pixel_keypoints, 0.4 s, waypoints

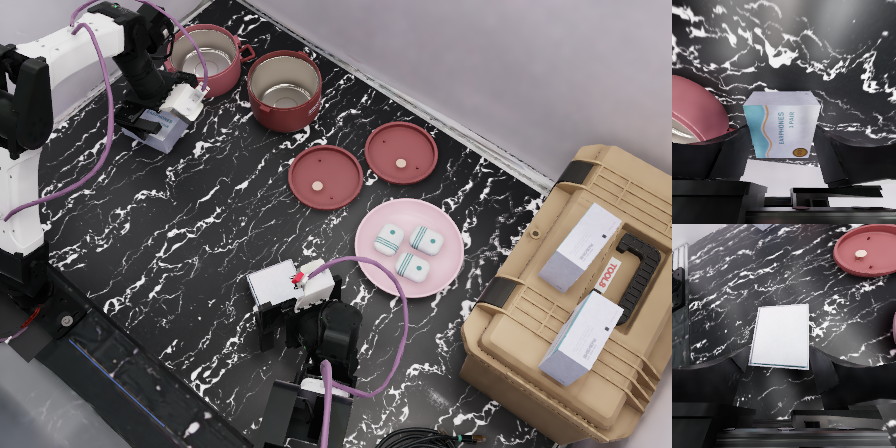R -88 140 1152, -50 -55 66, 87 -30 40, 92. L -348 -206 1312, 23 57 79, -47 78 -42, 88. Camera 1131, 3 -45 -89

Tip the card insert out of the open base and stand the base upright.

R479698512422642521478605505 L294280505307379503340316505
